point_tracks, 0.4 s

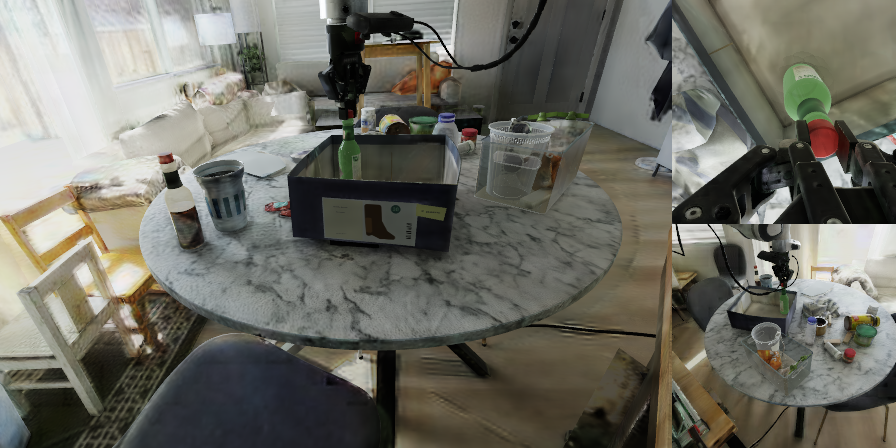R 25 -234 731, 6 87 49, -67 40 -62, 24. Camera 339, -6 -87 -49
0: (345.3, 48.6, 0.672)
1: (354.6, 110.5, 0.745)
2: (340.7, 114.6, 0.717)

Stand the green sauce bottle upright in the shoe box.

0: (346.1, 48.0, 0.670)
1: (351.7, 111.2, 0.735)
2: (345.5, 113.1, 0.723)
